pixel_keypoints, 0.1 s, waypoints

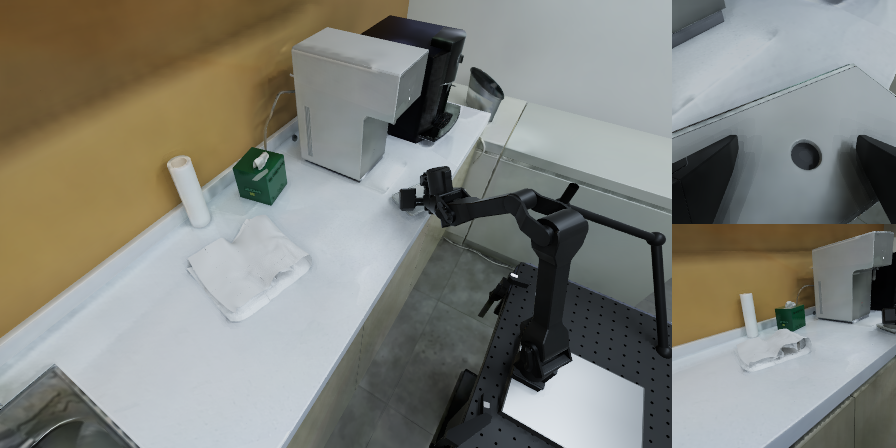R 273 -90 1060, -2 -28 96, 100 -2 2, 72. Camera 760, 0 -67 -74

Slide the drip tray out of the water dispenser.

R602471494576459495606459494
